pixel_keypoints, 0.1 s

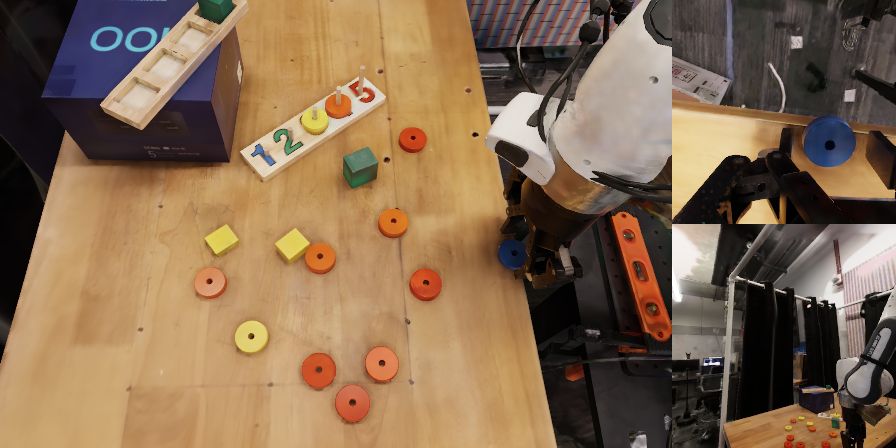R 216 32 585, 1 45 89, 13 89 -45, 52. Camera 552, 0 -45 -89

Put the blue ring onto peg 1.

R720469507671506503687581508
